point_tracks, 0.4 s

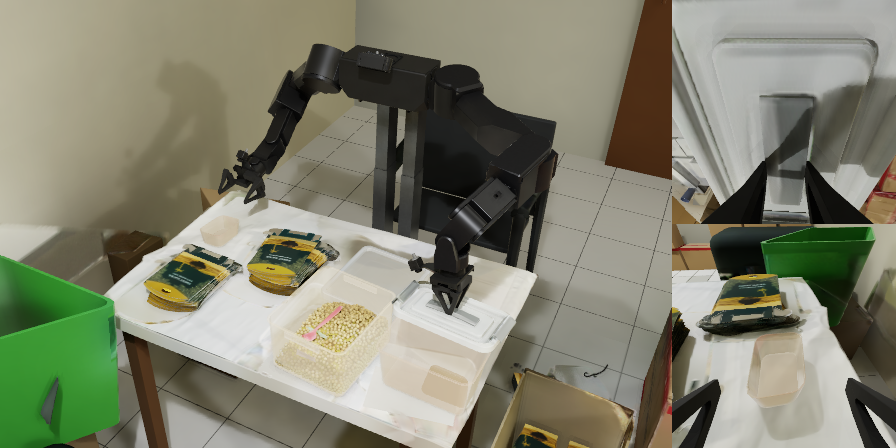R -315 -88 2173, -52 71 -48, -84 -31 45, 99. L 263 188 1609, 5 92 39, 55 -36 76, 29. Camera 1263, 0 -83 -56
0: (255.8, 169.1, 2.230)
1: (248.6, 201.1, 2.146)
2: (218.7, 189.9, 2.199)
10: (452.4, 259.5, 1.562)
11: (456.2, 302.1, 1.628)
12: (447.0, 311.7, 1.591)

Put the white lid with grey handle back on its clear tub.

0: (255.9, 169.1, 2.230)
1: (248.9, 201.2, 2.146)
2: (218.7, 189.9, 2.200)
10: (441.9, 273.4, 1.515)
11: (446.3, 316.2, 1.581)
12: (439.3, 325.2, 1.551)
